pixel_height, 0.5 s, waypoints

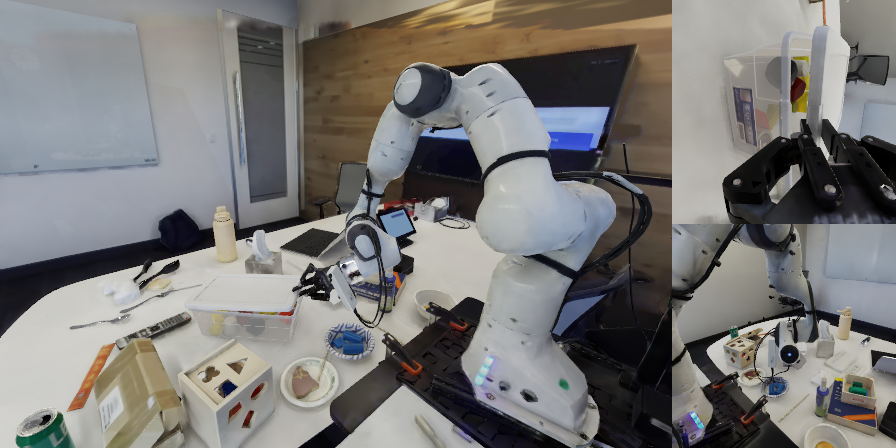R -103 518 796, -87 49 6, -49 -87 6, 19. Camera 658, 1 34 94, 100 -3 0

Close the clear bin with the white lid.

R301291144502499497481
